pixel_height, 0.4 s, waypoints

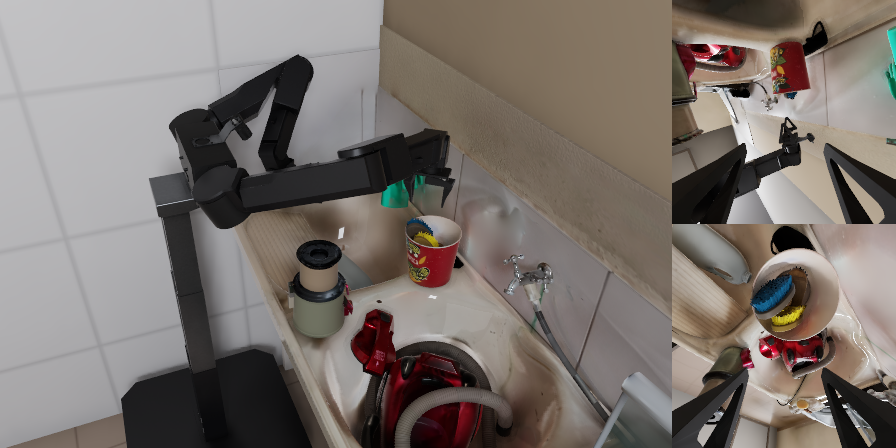R 246 850 1355, -3 99 -10, 94 0 -33, 81. L -29 923 1522, 86 21 -47, 50 -17 85, 84. Camera 1393, 0 56 83, 100 0 0

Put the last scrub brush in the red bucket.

done
